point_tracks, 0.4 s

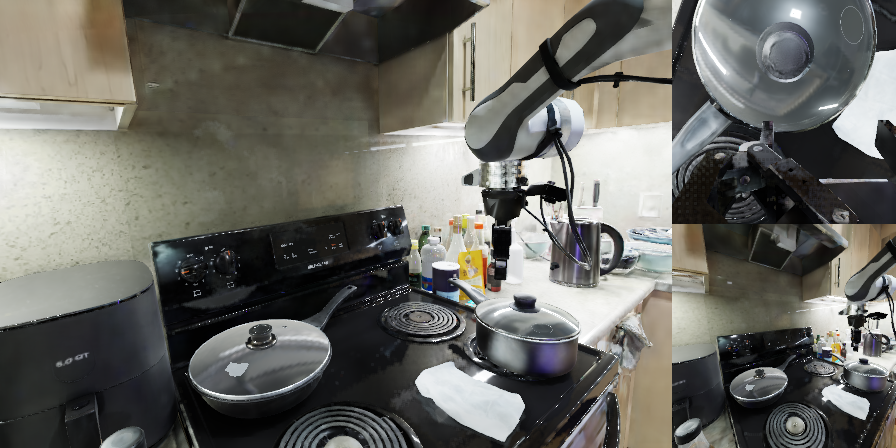R 333 95 662, 4 99 16, -44 16 -88, 74. Camera 409, -6 -98 -17
0: (502.3, 212.0, 0.644)
1: (500.1, 264.4, 0.704)
2: (500.3, 277.8, 0.621)

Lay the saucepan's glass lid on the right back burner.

0: (516.5, 210.0, 0.627)
1: (510.6, 263.5, 0.690)
2: (519.4, 277.9, 0.603)
